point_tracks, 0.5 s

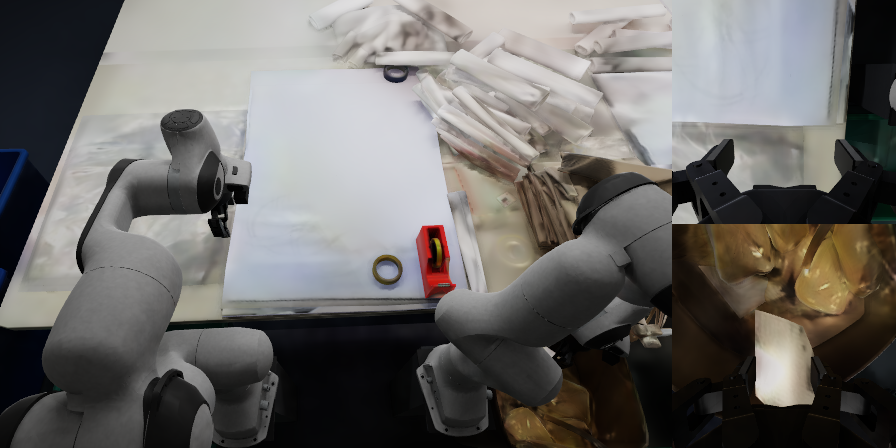R 609 368 1062, -15 66 73, -52 58 -63, 46. L -264 -14 925, -1 50 87, 3 87 -50, 85. Camera 1096, -1 -50 -87
0: (579.5, 336.3, 0.974)
1: (554.8, 346.1, 1.083)
2: (551.1, 364.9, 1.042)
10: (214.7, 190.0, 0.821)
11: (225.2, 237.4, 0.899)
12: (230.2, 200.4, 0.951)

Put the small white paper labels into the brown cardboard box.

0: (572.1, 356.6, 1.034)
1: (548.0, 369.7, 1.129)
2: (546.6, 376.9, 1.113)
